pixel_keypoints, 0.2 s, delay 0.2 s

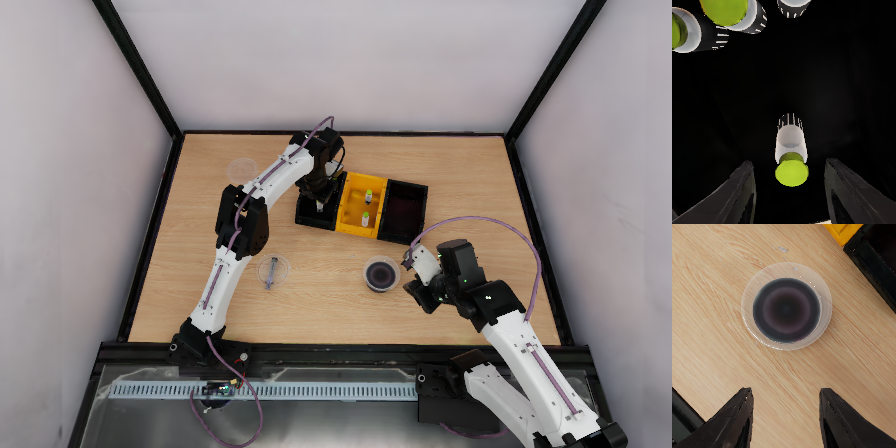R 179 136 852, -38 4 92, 73 -60 33, 36. L -49 -74 1071, 4 42 91, 85 45 -25, 35. Camera 968, 0 -49 -87

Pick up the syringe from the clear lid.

R611597500568601498585575501 L463449428482477443462465443
